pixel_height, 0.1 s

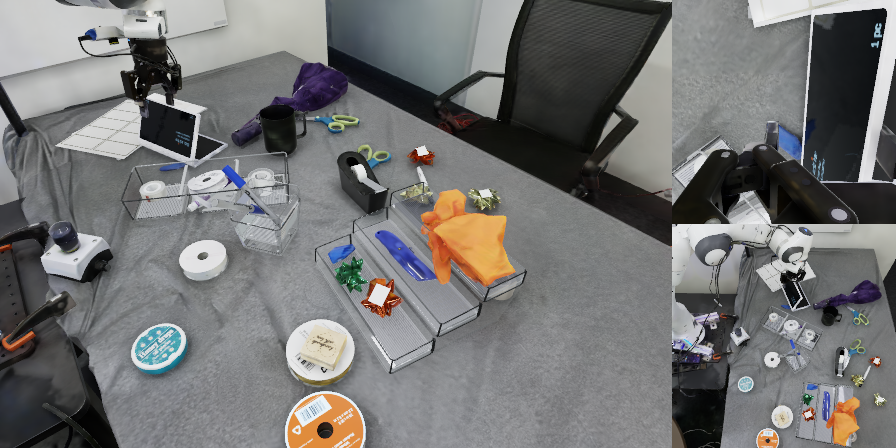R -431 459 941, -10 98 -17, 53 19 83, 70. Camera 572, -2 66 75, 100 3 0

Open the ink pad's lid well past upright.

R135121119508503496494
